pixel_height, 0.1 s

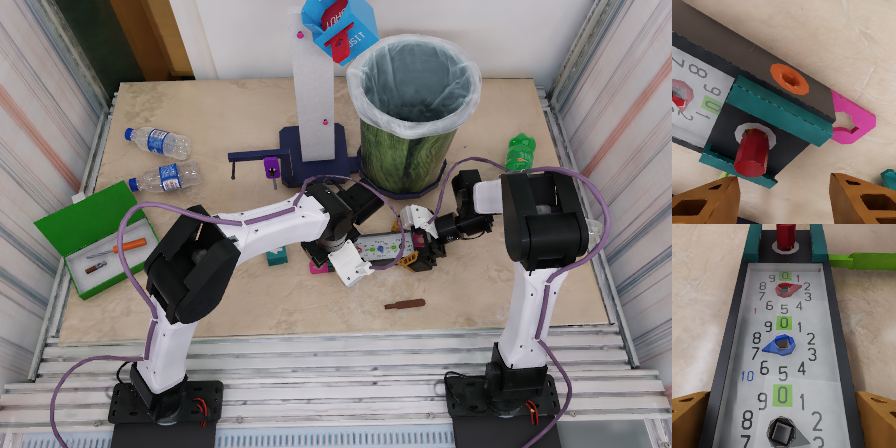R 130 943 479, -85 52 -9, -11 0 99, 68. L -20 911 462, -6 96 27, -79 12 -60, 41. Camera 967, 0 87 49, 100 1 0

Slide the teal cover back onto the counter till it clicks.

R400247020500500499459 L319237086488479467507
